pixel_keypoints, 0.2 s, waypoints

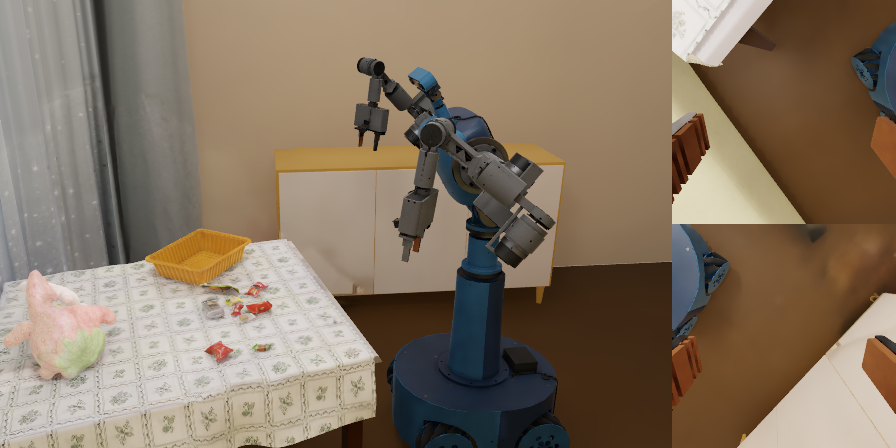R 123 -303 2496, -11 94 31, -71 -29 64, 68. L 183 67 1578, -13 93 35, 44 -26 86, 68. Base. Head 0 38. Camera 818, 0 -94 -34

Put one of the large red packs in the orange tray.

R535337500 L583472500580533500568549500 B510500491
